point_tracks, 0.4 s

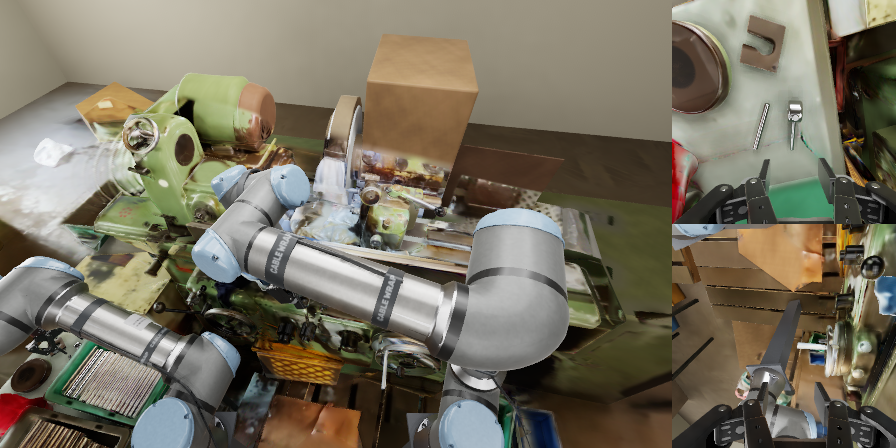R -75 168 721, 41 81 41, 30 -55 78, 50. L -869 395 1028, 19 74 64, 47 -64 60, 51. Camera 1114, 1 -68 -74
0: (278.2, 256.6, 0.671)
1: (297.5, 308.1, 0.694)
2: (309.0, 286.0, 0.748)
10: (42.8, 324.6, 0.950)
11: (82.1, 334.9, 1.049)
12: (61.0, 353.7, 1.006)

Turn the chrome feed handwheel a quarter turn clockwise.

0: (279.1, 269.6, 0.667)
1: (301.9, 319.6, 0.690)
2: (312.0, 295.8, 0.745)
10: (42.8, 324.6, 0.950)
11: (82.0, 335.0, 1.048)
12: (61.2, 353.6, 1.007)
